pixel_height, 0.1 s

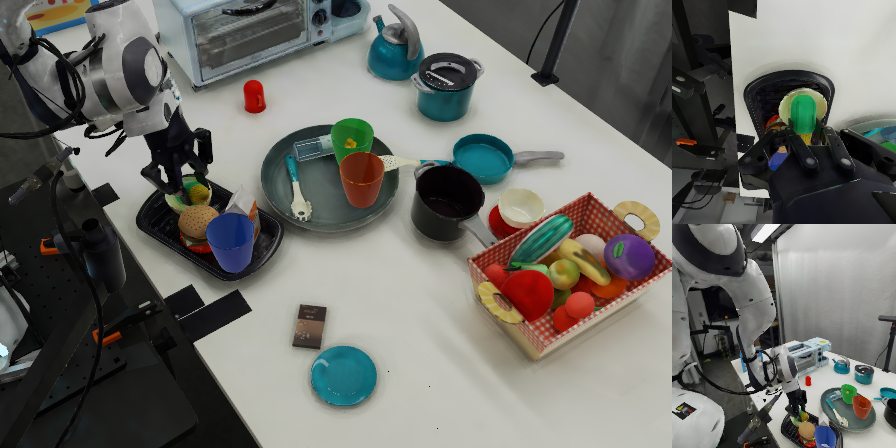R -242 926 821, 24 95 -20, 64 0 77, 40. Camera 982, 0 78 63, 100 0 0

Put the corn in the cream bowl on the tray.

R194192057500500500486
